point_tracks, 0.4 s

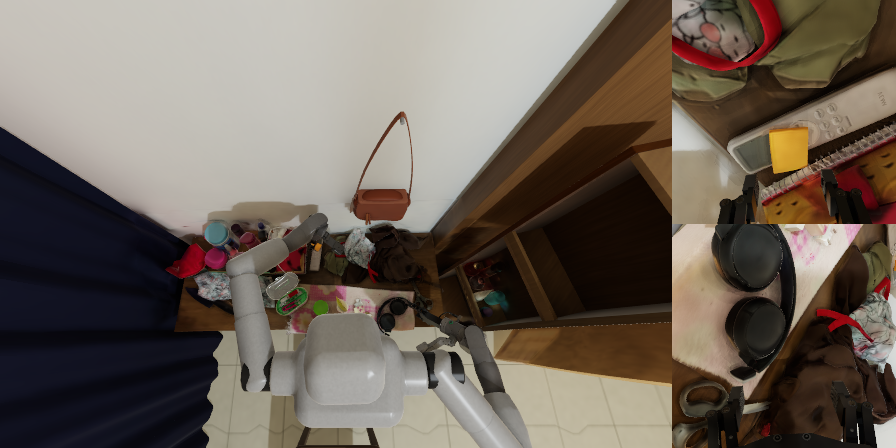R 323 354 1156, -53 -15 83, -55 -68 -47, 72. L -94 88 1315, -7 32 94, -49 81 -32, 51. Camera 1323, -2 -37 -93
0: (439.5, 323.4, 1.056)
1: (419.6, 316.4, 1.177)
2: (410.1, 304.3, 1.134)
10: (316.0, 235.5, 1.202)
11: (312.0, 249.3, 1.304)
12: (319.8, 236.5, 1.327)

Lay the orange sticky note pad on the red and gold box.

0: (439.5, 323.4, 1.056)
1: (419.6, 316.4, 1.178)
2: (410.1, 304.3, 1.134)
10: (316.8, 236.6, 1.207)
11: (312.7, 250.3, 1.309)
12: (320.7, 237.5, 1.331)
